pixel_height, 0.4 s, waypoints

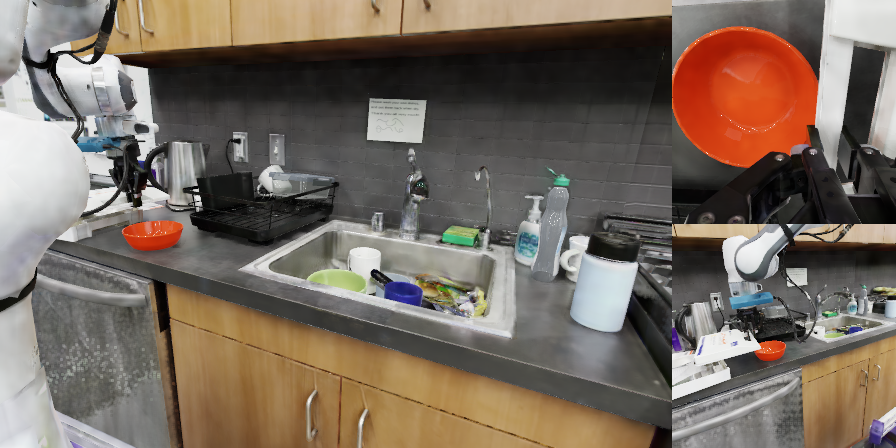R -515 217 916, 7 100 4, -87 4 49, 18. Camera 320, 1 27 96, 100 -3 0

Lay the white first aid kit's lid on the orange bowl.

R139203106504501503482
